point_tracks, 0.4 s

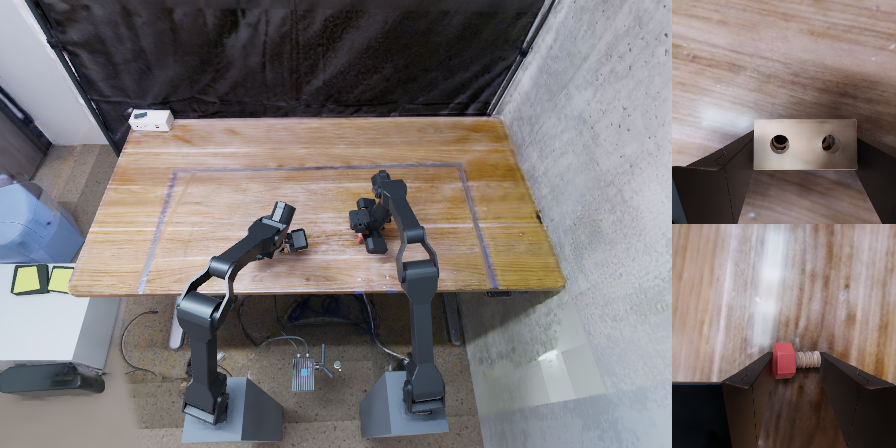R 83 42 1112, -36 54 76, -14 -84 52, 32. L -184 76 1078, -11 18 98, 96 -22 15, 57. Camera 980, 2 -53 -85
0: (379.4, 216.3, 1.020)
1: (363.8, 244.4, 1.098)
2: (360.8, 230.4, 1.125)
10: (273.8, 243.9, 0.961)
11: (288.4, 245.8, 1.084)
12: (263.6, 251.5, 1.073)

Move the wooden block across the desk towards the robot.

0: (379.2, 216.0, 1.021)
1: (364.5, 247.7, 1.092)
2: (360.1, 227.0, 1.133)
10: (273.8, 243.9, 0.961)
11: (292.4, 244.8, 1.086)
12: (259.5, 252.5, 1.071)
